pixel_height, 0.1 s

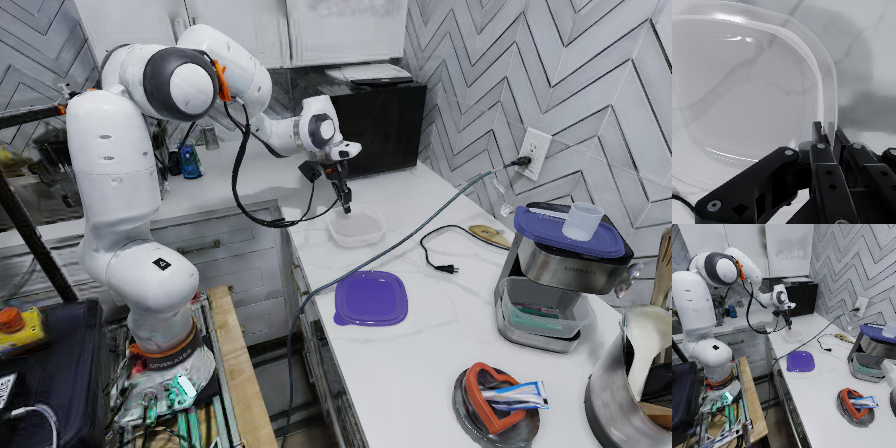R 23 559 878, 24 96 -16, -29 23 93, 7. Camera 602, -1 57 82, 100 2 0

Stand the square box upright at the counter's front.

R347211038500499497523
